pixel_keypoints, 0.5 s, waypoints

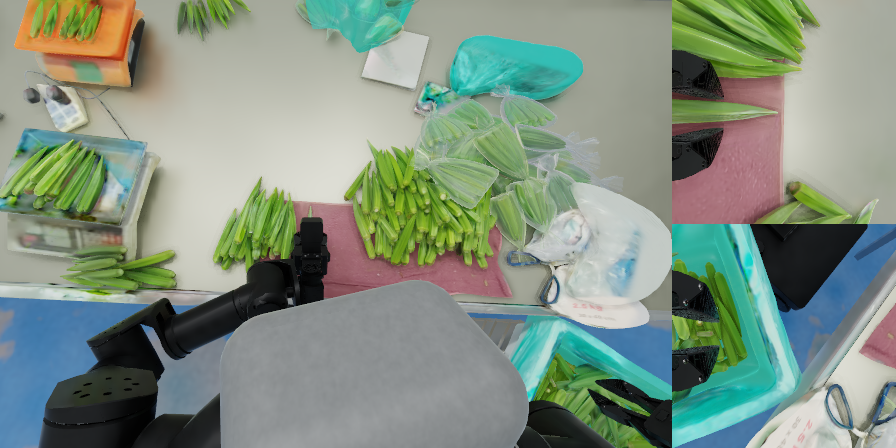R 595 375 715, -24 -4 97, 78 -60 17, 23. L -70 26 864, -7 -43 90, 100 2 9, 29. Camera 862, 0 -27 -96

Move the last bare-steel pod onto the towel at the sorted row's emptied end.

R824796500752757499766733501 L475543471488511476466509477
